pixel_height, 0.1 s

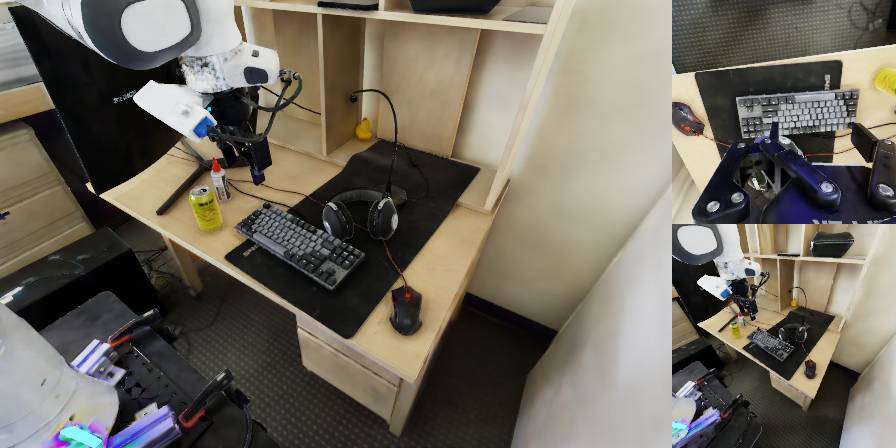R -169 310 517, 0 99 15, -75 -10 65, 77. Camera 621, -1 65 76, 100 2 0

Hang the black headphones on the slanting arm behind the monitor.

R257172289503503494499
